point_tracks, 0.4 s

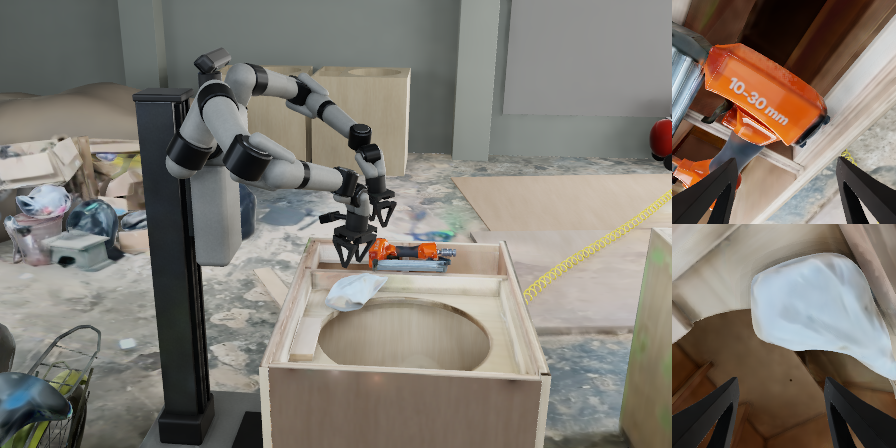R 41 93 1793, -11 92 36, 64 -22 74, 54. L 120 -10 2008, 8 93 35, -47 -27 84, 63. Camera 1533, 0 -94 -34
0: (357.6, 216.9, 1.749)
1: (342.8, 264.3, 1.766)
2: (360.8, 257.0, 1.820)
10: (375.5, 180.3, 1.967)
11: (370.5, 216.5, 2.043)
12: (385.7, 224.4, 1.973)

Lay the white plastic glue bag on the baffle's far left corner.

0: (367.9, 216.0, 1.777)
1: (355.6, 263.9, 1.787)
2: (365.4, 254.4, 1.853)
10: (386.9, 183.8, 1.958)
11: (386.5, 219.3, 2.039)
12: (394.2, 228.9, 1.960)
